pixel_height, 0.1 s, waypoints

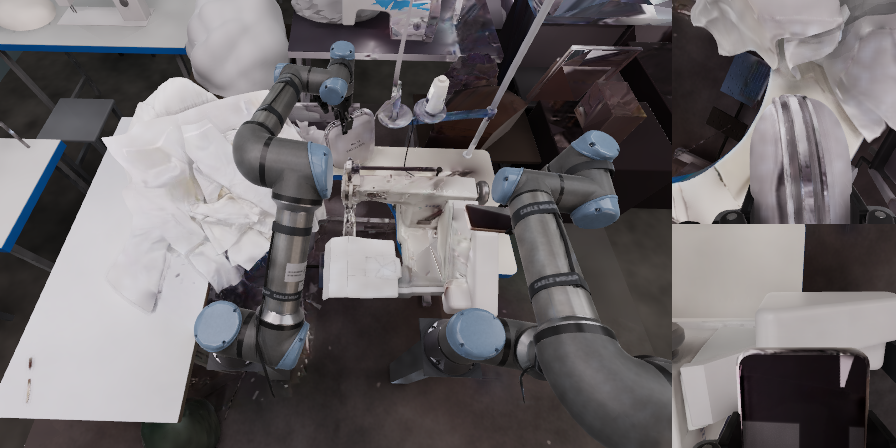R 477 822 460, -17 99 0, -3 -1 -100, 81. L 24 950 936, 0 100 -2, -43 2 90, 58. Camera 1166, 0 88 48, 100 0 0

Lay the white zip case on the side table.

R505220344500500501460 L332120254501500500460
